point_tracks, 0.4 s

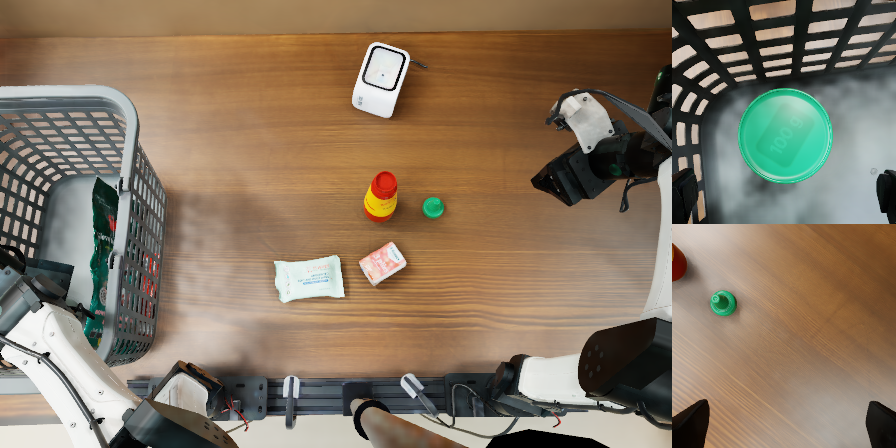R 338 -88 731, -26 -3 96, 80 -57 20, 83. L -461 130 743, -52 18 83, 14 -95 29, 85. Camera 908, 0 -31 -95
0: (626.6, 157.7, 0.615)
1: (535.4, 184.9, 0.721)
2: (583.5, 147.4, 0.741)
10: (35.5, 305.7, 0.642)
11: (45.9, 275.1, 0.758)
12: (23.8, 343.5, 0.727)

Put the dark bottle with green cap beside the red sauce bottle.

0: (626.6, 157.6, 0.615)
1: (535.4, 184.9, 0.721)
2: (583.5, 147.3, 0.741)
10: (39.9, 306.4, 0.648)
11: (51.4, 277.8, 0.765)
12: (28.7, 345.9, 0.732)
